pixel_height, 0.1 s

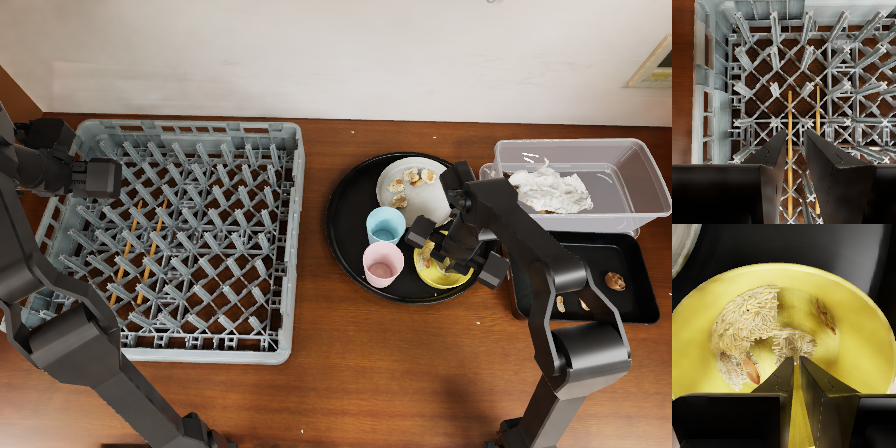R 214 775 285, -5 99 -9, 84 -1 -54, 4. L -438 605 376, 0 92 38, 100 1 -3, 13. Camera 805, -1 90 44, 100 1 0

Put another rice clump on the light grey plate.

R444270031500500500499 L087185200500500500501
